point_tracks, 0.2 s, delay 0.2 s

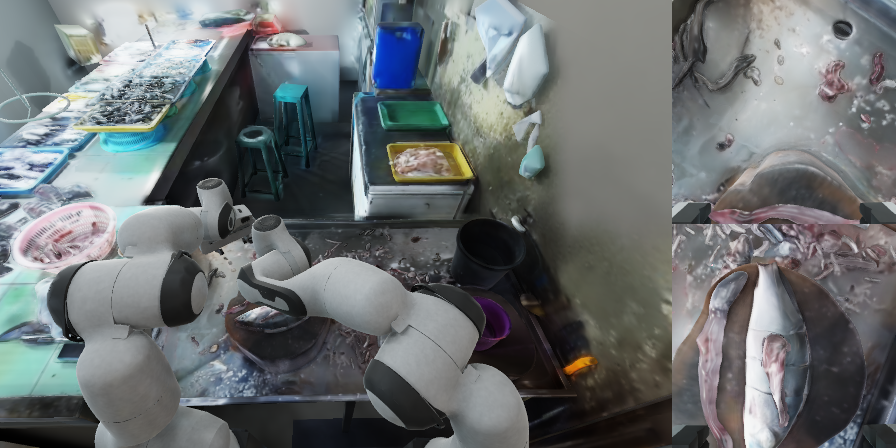R -178 194 943, -4 70 72, 38 67 -64, 76. L -363 78 1073, -1 68 73, 80 -43 42, 75. Camera 1129, 1 -68 -73
0: (274.5, 262.9, 0.857)
1: (274.8, 274.3, 0.974)
2: (282.9, 299.3, 0.912)
10: (224.5, 222.6, 0.985)
11: (245.6, 239.9, 1.092)
12: (220.2, 252.3, 1.053)

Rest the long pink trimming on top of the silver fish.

0: (273.5, 262.5, 0.862)
1: (275.0, 273.3, 0.980)
2: (282.8, 298.2, 0.919)
10: (224.6, 222.6, 0.985)
11: (245.8, 239.9, 1.093)
12: (220.1, 252.4, 1.052)
